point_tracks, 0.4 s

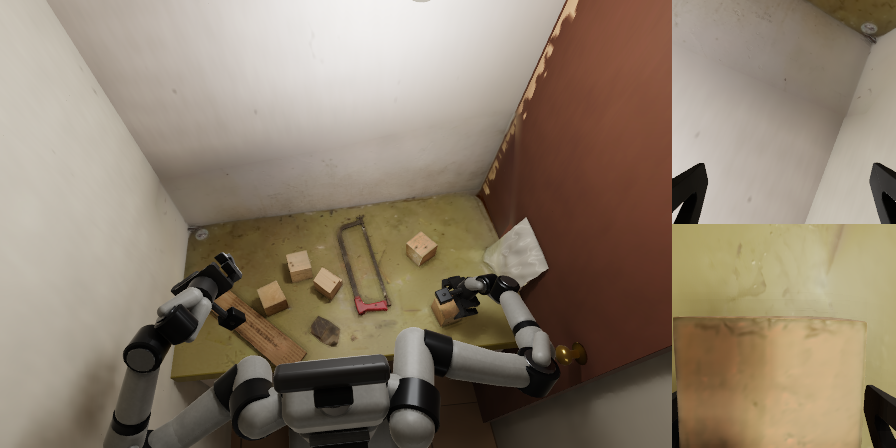R 382 270 1291, -30 62 73, -32 -78 53, 89. L -273 102 865, -6 -32 94, -81 56 14, 89. Camera 1304, -3 -55 -84
0: (470.3, 287.0, 1.204)
1: (458.4, 319.8, 1.262)
2: (442.7, 290.7, 1.320)
10: (199.5, 296.6, 0.751)
11: (195.4, 283.0, 0.872)
12: (233.0, 256.4, 0.857)

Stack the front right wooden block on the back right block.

0: (468.4, 288.3, 1.211)
1: (454.8, 317.5, 1.275)
2: (442.9, 295.9, 1.318)
